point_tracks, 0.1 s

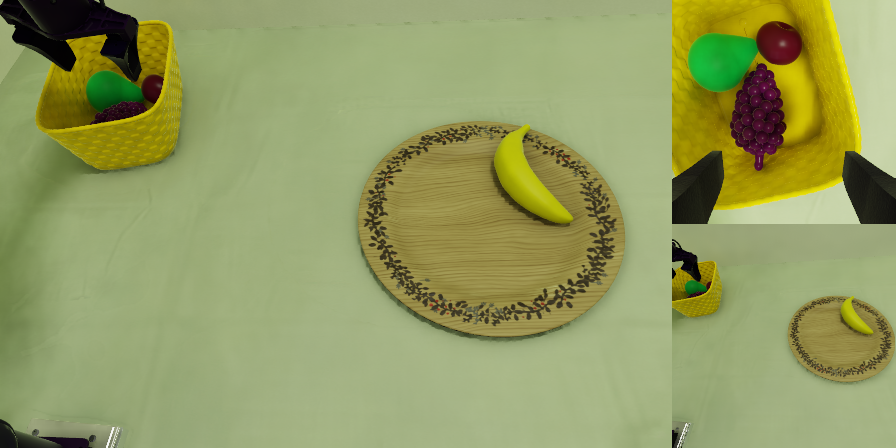R -287 -194 596, 3 37 93, 98 17 -10, 80. Camera 511, -11 -54 -83
0: (41.0, -18.4, 0.485)
1: (60.8, 57.8, 0.601)
2: (137.9, 69.3, 0.591)

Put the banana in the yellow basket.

0: (73.6, -12.6, 0.469)
1: (89.8, 63.0, 0.587)
2: (169.6, 72.5, 0.577)
